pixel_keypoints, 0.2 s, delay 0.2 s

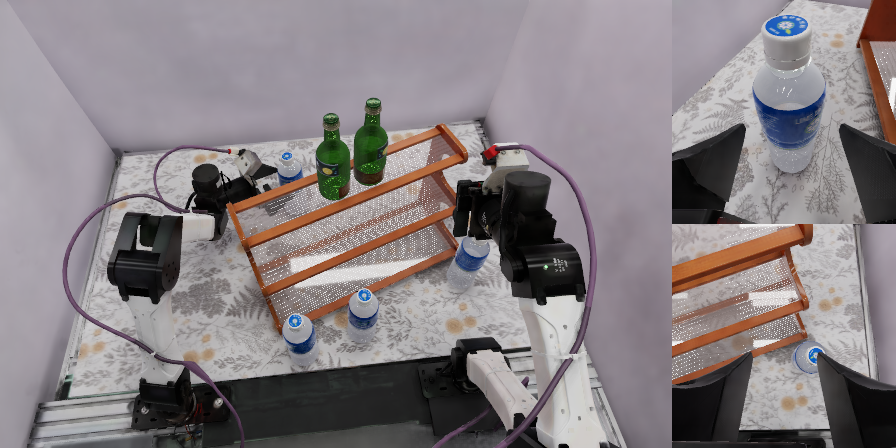R 253 -26 765, -6 -45 89, 100 -8 3, 60. L -138 -108 1051, 84 -43 32, 53 71 -46, 92. Camera 953, -2 -54 -84

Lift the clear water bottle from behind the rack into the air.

R663527500617482500656477500 L415463521468457522445413526
